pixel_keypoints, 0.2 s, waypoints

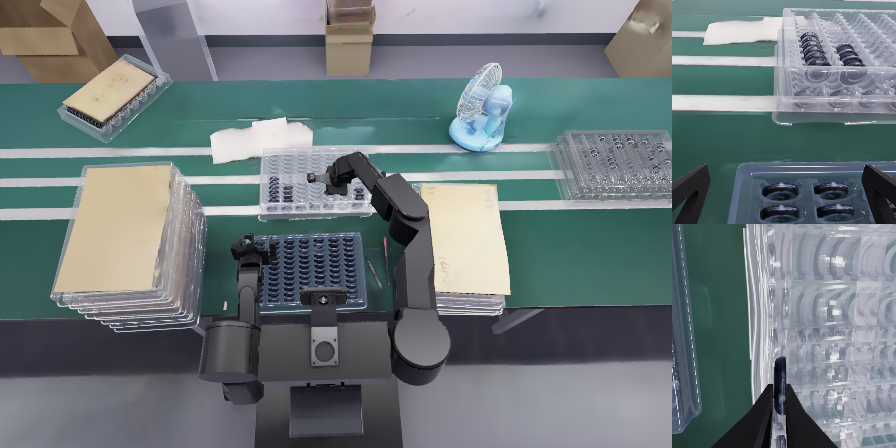R -19 -119 1413, -28 32 90, -5 -94 32, 8. L -274 55 1377, -3 -65 76, 100 -3 1, 99. Camera 1360, 1 -46 -89

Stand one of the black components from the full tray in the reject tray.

R506434515497459516496452513 L416561499437523499405525499
